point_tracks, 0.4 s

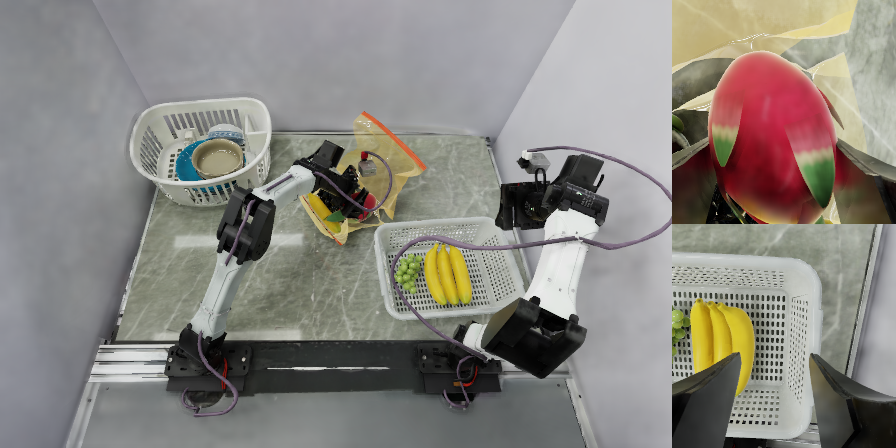R 407 -12 853, -9 -11 99, 99 -9 8, 54. L 63 -52 1097, 74 29 60, 30 65 -69, 79. Camera 962, 1 -51 -86
0: (543.6, 224.4, 0.734)
1: (495.0, 220.1, 0.850)
2: (525.3, 217.3, 0.856)
10: (326.7, 193.1, 1.025)
11: (362.9, 217.3, 1.062)
12: (351.6, 196.9, 1.131)

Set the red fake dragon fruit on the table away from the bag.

0: (543.6, 224.6, 0.735)
1: (494.8, 220.2, 0.850)
2: (525.4, 217.4, 0.856)
10: (322.7, 186.3, 0.993)
11: (357.9, 206.7, 1.044)
12: (351.2, 194.6, 1.084)
